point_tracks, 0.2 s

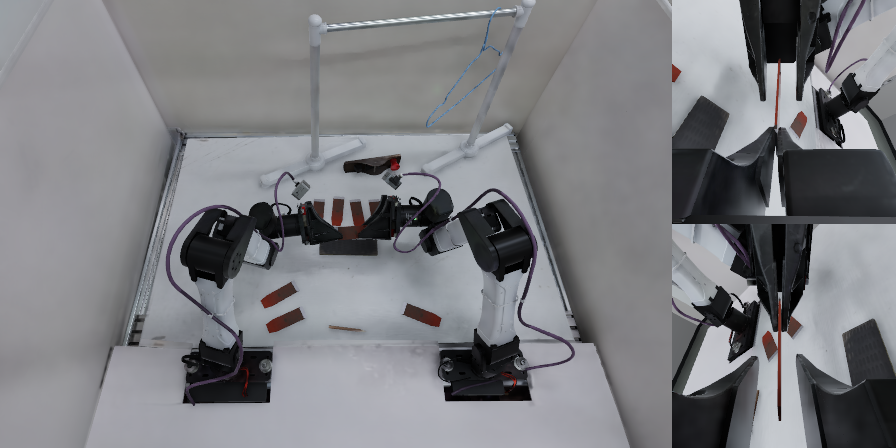R 67 17 966, -100 2 -6, -7 -24 97, 32. L 3 23 967, 99 -13 2, 5 24 -97, 2. Camera 978, 0 -50 -87
0: (408.7, 229.4, 0.973)
1: (363.6, 233.2, 0.940)
2: (360.9, 228.0, 0.991)
10: (290.5, 239.1, 0.964)
11: (337.5, 234.0, 0.956)
12: (337.1, 231.8, 0.977)

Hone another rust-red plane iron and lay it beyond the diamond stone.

0: (408.6, 229.5, 0.974)
1: (362.7, 231.4, 0.957)
2: (361.7, 229.3, 0.976)
10: (290.6, 238.8, 0.964)
11: (337.6, 233.6, 0.958)
12: (337.2, 231.6, 0.977)
